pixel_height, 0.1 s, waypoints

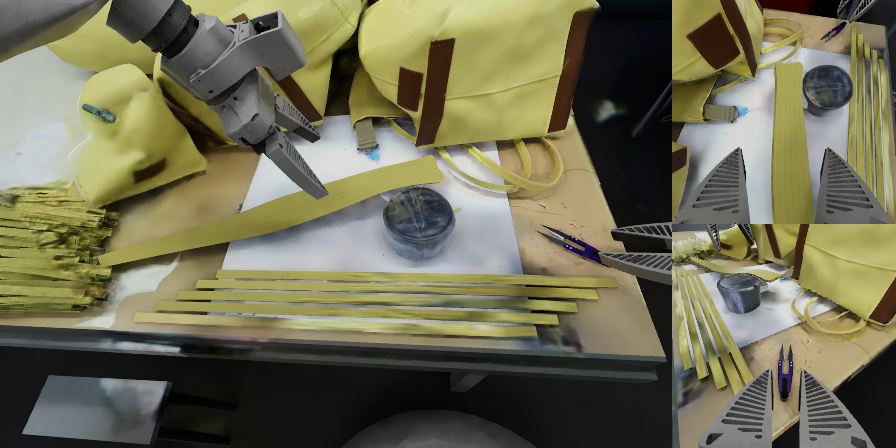R 332 471 235, -59 63 51, 65 0 76, 36. L -83 392 370, 42 91 6, 12 1 -99, 106. Camera 512, -11 83 54, 99 13 0

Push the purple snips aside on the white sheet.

R618252032499501500499 L316162121500500500499
